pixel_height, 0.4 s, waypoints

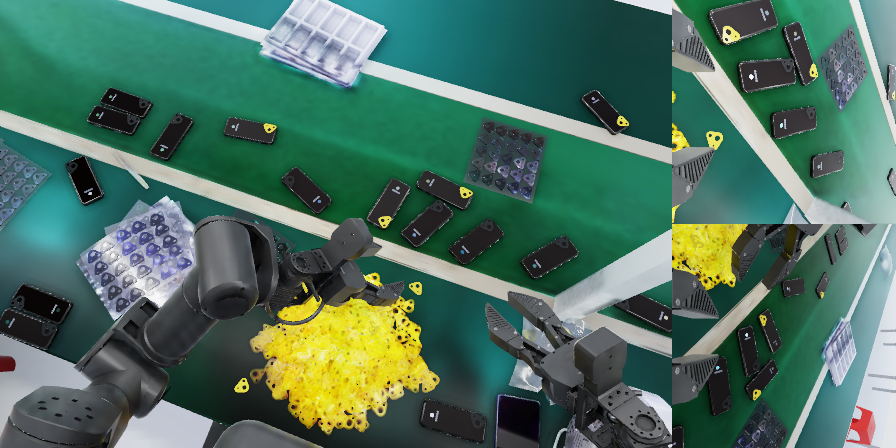R 259 768 167, -38 57 72, 88 0 47, 36. L 92 868 260, 62 72 31, 48 -4 -88, 72. Camera 950, 0 93 37, 100 0 0

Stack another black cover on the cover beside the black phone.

R503308182500500500501 L387200051491437517501
